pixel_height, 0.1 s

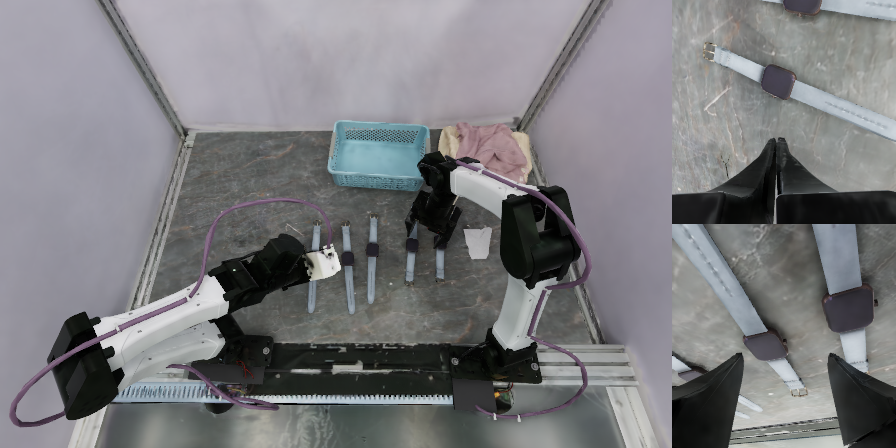R 217 828 433, -1 100 2, 87 2 -50, 69. L -111 778 332, 44 73 53, 28 45 -85, 2. Camera 869, -3 87 50, 100 3 0

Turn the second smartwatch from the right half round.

R418235047498506499499 L302264093502501499501
